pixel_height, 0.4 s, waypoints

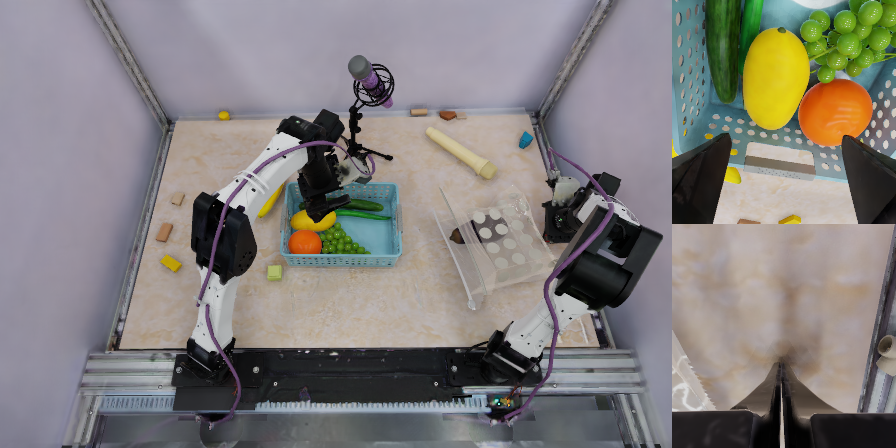R 508 947 475, -2 91 41, 100 1 1, 0. L -75 836 521, 19 98 3, 24 -2 -97, 83. Camera 964, -3 87 48, 100 3 0

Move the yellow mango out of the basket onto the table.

L318216049500485501499
